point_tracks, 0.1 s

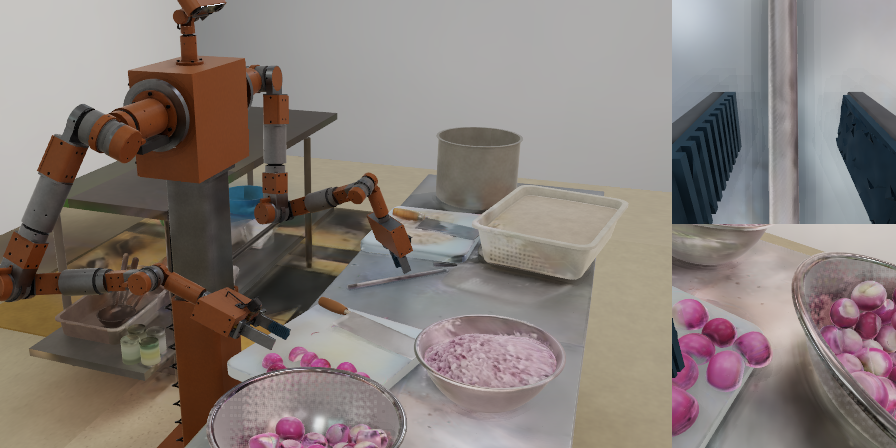R -123 231 1591, 88 43 -18, -23 7 -97, 88. L 192 120 2258, 35 83 44, 38 31 -87, 39. Camera 933, 0 -94 -34
0: (225.6, 310.2, 1.613)
1: (283.7, 331.5, 1.644)
2: (267.3, 342.5, 1.539)
10: (388.9, 231.4, 2.205)
11: (406.7, 268.9, 2.233)
12: (397.4, 261.8, 2.284)

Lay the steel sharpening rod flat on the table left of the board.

0: (225.6, 309.7, 1.612)
1: (283.8, 331.0, 1.642)
2: (267.4, 341.8, 1.537)
10: (388.9, 232.8, 2.206)
11: (406.4, 270.1, 2.236)
12: (397.4, 263.0, 2.285)
